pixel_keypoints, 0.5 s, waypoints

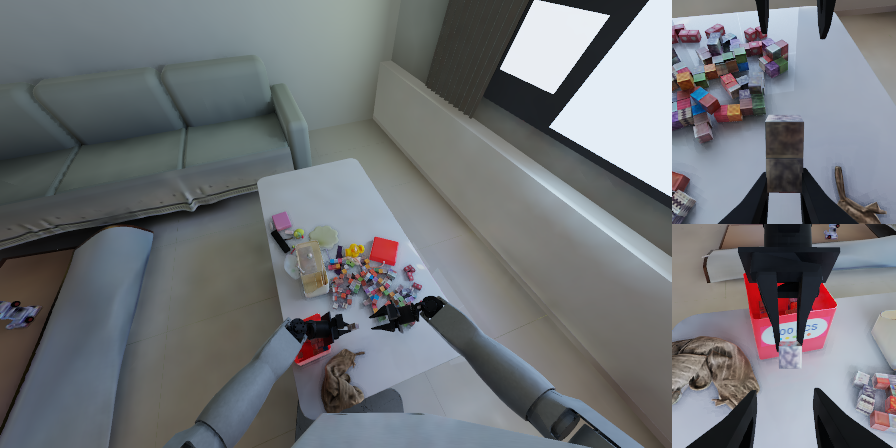R 135 355 810, -91 35 24, -14 -79 59, 34. L 43 393 845, 86 19 48, 15 79 -60, 19. Base. Camera 1059, -1 -61 -80

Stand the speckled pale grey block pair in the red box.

R565635506535663502530634510 L482658498511662499510650492 B500500500
